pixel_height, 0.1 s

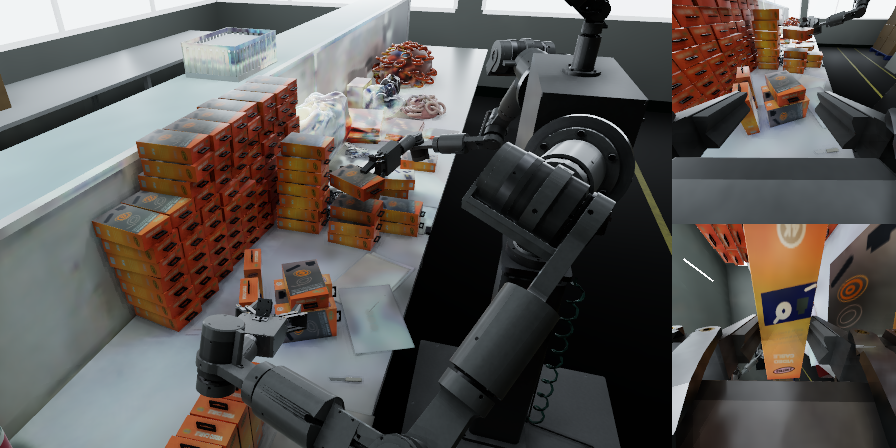R 98 711 1481, -58 12 -80, 9 99 9, 47. L -121 693 809, 15 37 92, 99 0 -16, 72. Camera 942, 0 51 86, 100 0 0

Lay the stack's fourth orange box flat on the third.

R360186232498509503495 L279307249500500500502
